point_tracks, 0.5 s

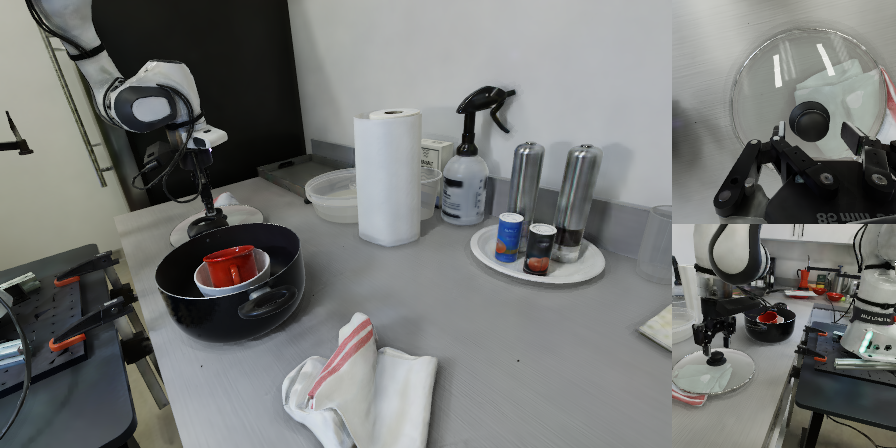R -327 -44 870, 7 86 50, -40 -44 81, 70. Camera 387, -9 -90 -43
0: (197.2, 162.9, 0.810)
1: (211.9, 214.1, 0.834)
2: (208.6, 200.3, 0.907)

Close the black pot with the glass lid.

0: (199.6, 169.4, 0.820)
1: (214.7, 219.7, 0.845)
2: (211.7, 205.3, 0.918)
